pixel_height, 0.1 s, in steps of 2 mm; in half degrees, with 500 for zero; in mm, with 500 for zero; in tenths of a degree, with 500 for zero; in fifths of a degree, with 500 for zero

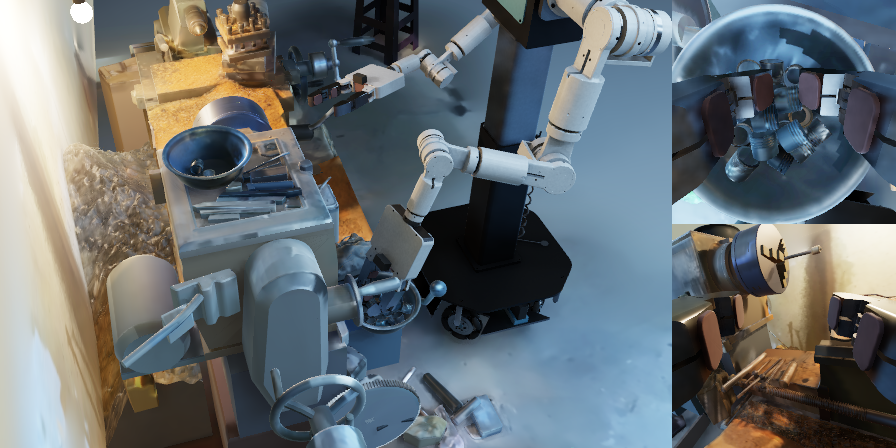R -35 1372 2048, -73 -3 -68, -67 21 71, 101. L 85 1556 1392, -34 93 -16, -50 -3 87, 26. Base. Head 0 35. Camera 2258, 0 67 74, 100 0 0

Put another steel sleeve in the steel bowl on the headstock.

R324105443 L370304356500500500499 B500500500 E500499
